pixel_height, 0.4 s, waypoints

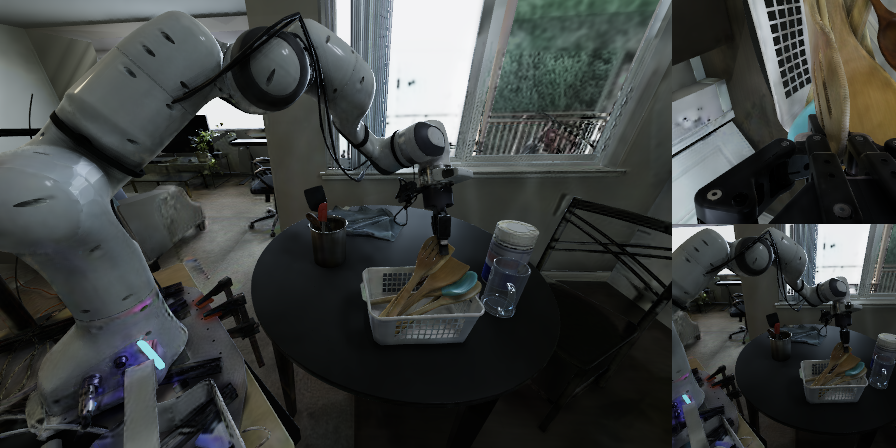R 269 363 535, 1 81 -58, 21 57 80, 11. Camera 577, -1 46 89, 100 3 0

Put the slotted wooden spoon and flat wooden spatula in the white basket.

R455260190500501497489
